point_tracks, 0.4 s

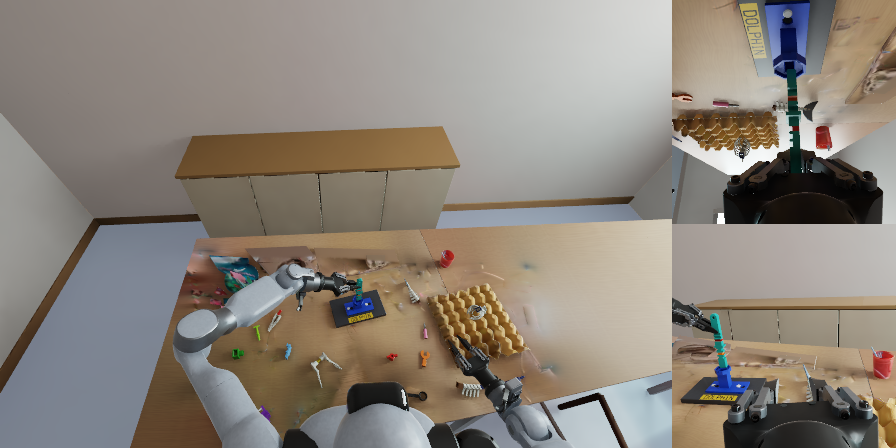R 399 391 1077, -38 -52 76, 92 -28 27, 36. L 88 241 1241, 85 16 51, -24 -73 64, 12. Camera 1290, -2 -66 -75
0: (480.1, 371.0, 0.985)
1: (447.4, 343.1, 1.069)
2: (461.2, 336.8, 1.084)
10: (332.3, 283.8, 1.180)
11: (357.4, 282.4, 1.251)
12: (359.8, 289.5, 1.230)

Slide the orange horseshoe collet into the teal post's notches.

0: (480.1, 371.0, 0.985)
1: (447.5, 343.0, 1.070)
2: (461.1, 336.8, 1.084)
10: (332.0, 284.9, 1.183)
11: (357.5, 284.9, 1.251)
12: (358.9, 289.3, 1.238)
